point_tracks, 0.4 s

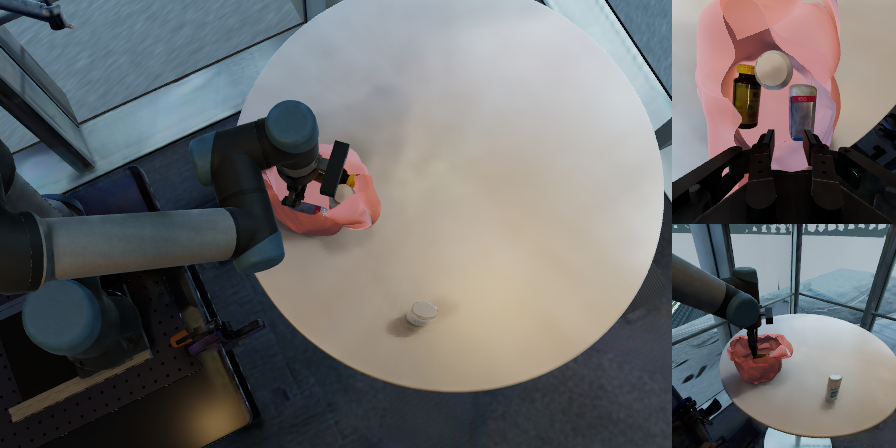R -65 -72 1309, 0 26 97, -28 93 -25, 32. Camera 1395, 0 -25 -97
0: (298.1, 163.4, 1.193)
1: (305.4, 172.7, 1.315)
2: (297.2, 198.1, 1.302)

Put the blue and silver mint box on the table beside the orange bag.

0: (298.7, 171.1, 1.220)
1: (306.3, 178.1, 1.343)
2: (297.4, 205.9, 1.329)
